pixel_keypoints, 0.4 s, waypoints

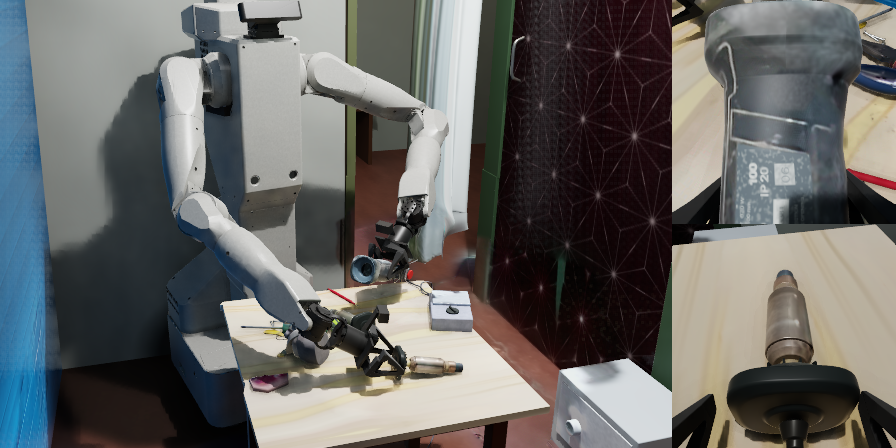R 133 312 1599, 86 44 27, 11 35 -93, 89. L 118 130 1909, -50 76 -42, -80 -21 56, 64. Camera 881, 0 -94 -34

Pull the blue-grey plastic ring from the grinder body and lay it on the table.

R507649494547661497556700493 L563521500536568494550574506
